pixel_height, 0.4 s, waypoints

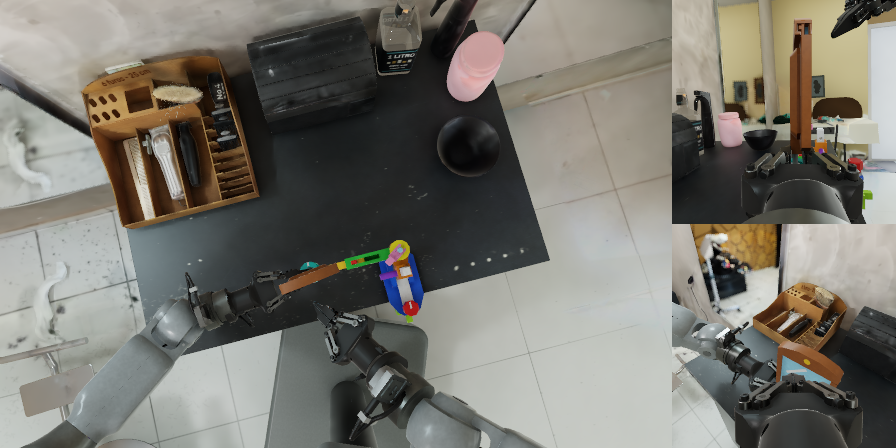R -29 852 -42, -59 62 52, 58 -11 80, 3. L -48 1006 15, 93 0 37, 37 5 -93, 17. Camera 1150, 1 99 12, 100 -1 0

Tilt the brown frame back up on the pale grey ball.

R320303299500499500500 L310274144496492499486
